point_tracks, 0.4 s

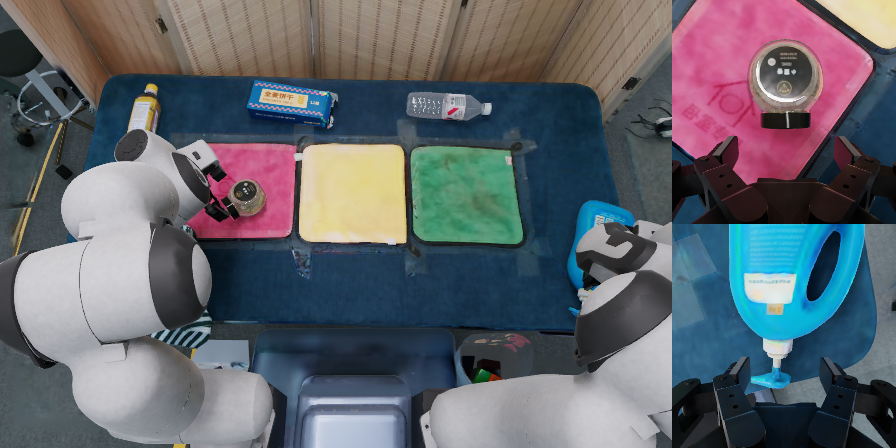R 589 144 1071, 1 40 92, 95 29 -13, 62. L -284 -54 1155, 22 25 94, 59 74 -33, 85. Camera 1141, -1 -40 -92
0: (635.2, 272.9, 0.961)
1: (585.9, 284.0, 1.076)
2: (624.0, 295.6, 1.065)
10: (190.5, 184.6, 1.042)
11: (227.2, 217.3, 1.138)
12: (204.7, 185.3, 1.173)

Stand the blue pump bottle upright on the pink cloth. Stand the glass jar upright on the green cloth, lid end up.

0: (635.1, 272.9, 0.963)
1: (586.0, 284.2, 1.078)
2: (624.2, 295.8, 1.067)
10: (191.1, 184.7, 1.050)
11: (227.5, 217.3, 1.146)
12: (205.1, 185.4, 1.180)
